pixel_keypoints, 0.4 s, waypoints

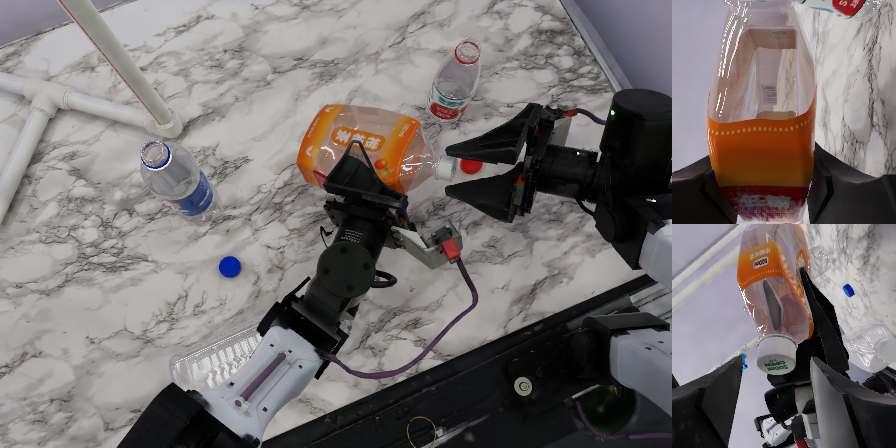R 145 -65 652, -89 -24 39, 9 74 67, 54. L 35 -78 695, 38 -86 34, 26 45 85, 43. Camera 777, 0 -24 -97

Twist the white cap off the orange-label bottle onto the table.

R725450501620399525619432482 L492531500530414474526400527
